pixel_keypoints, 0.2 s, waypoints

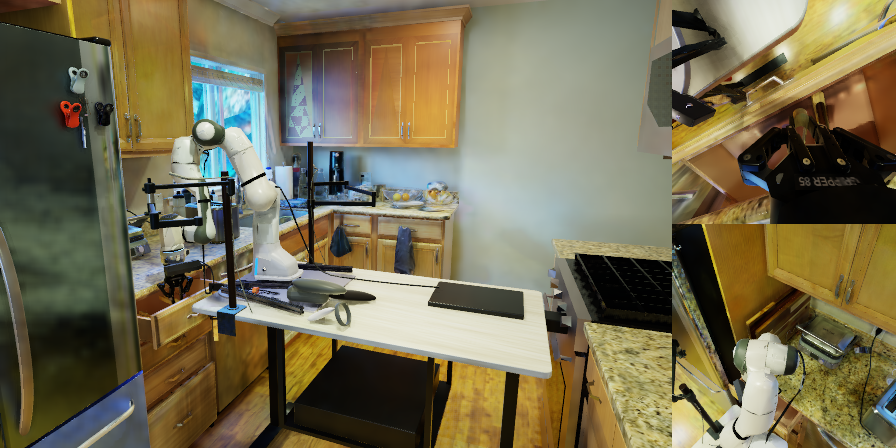R -627 306 1732, 1 97 24, -78 15 -61, 25. Camera 578, 0 -98 -20

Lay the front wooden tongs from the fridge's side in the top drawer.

R340584504346622511342625518
